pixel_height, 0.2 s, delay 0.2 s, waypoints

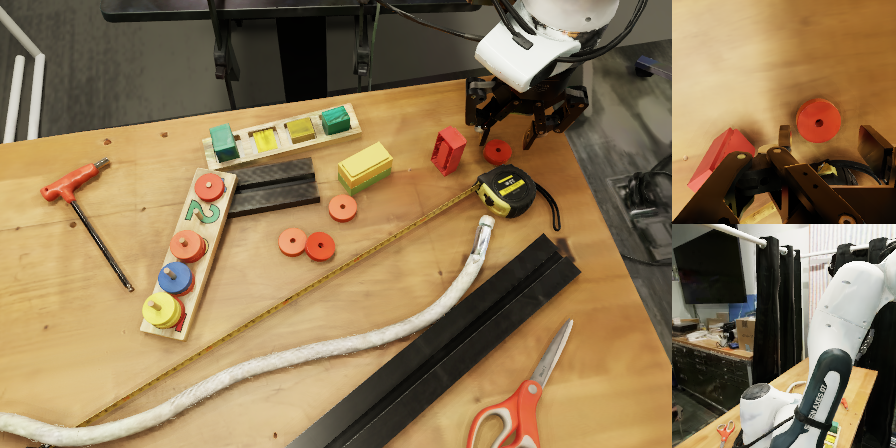R 221 561 413, 0 100 0, 99 0 -11, 49. Camera 601, 0 89 46, 100 0 0

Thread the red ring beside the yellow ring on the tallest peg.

R501145022500501500501
